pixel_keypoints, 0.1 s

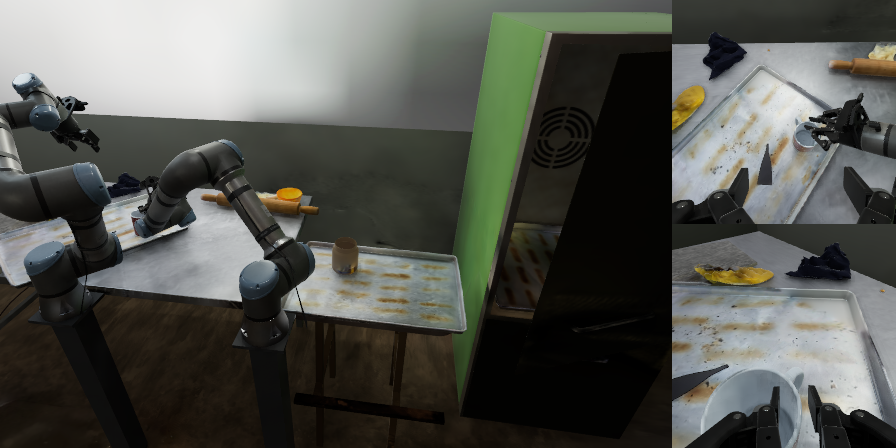R -829 -59 1771, -64 29 71, 62 -35 70, 30. L -919 -273 1483, 7 50 86, 99 7 -12, 88. Camera 965, 0 -86 -52

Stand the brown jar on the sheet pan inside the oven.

R322465498306482496320475501
